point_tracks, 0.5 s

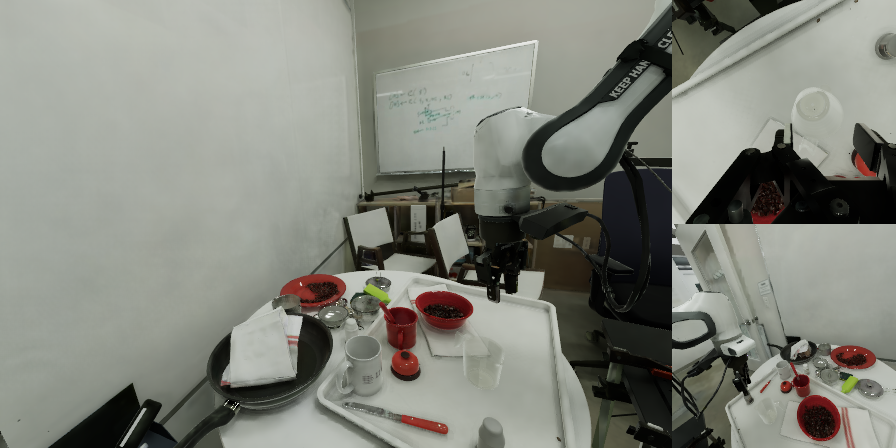R 334 138 541, 14 97 21, -88 22 -43, 52. Camera 527, -7 -97 -25
0: (501.2, 235.4, 0.516)
1: (512.8, 286.9, 0.557)
2: (490.8, 298.7, 0.526)

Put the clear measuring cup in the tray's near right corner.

0: (475.7, 266.7, 0.531)
1: (488.1, 315.1, 0.569)
2: (465.3, 325.2, 0.549)
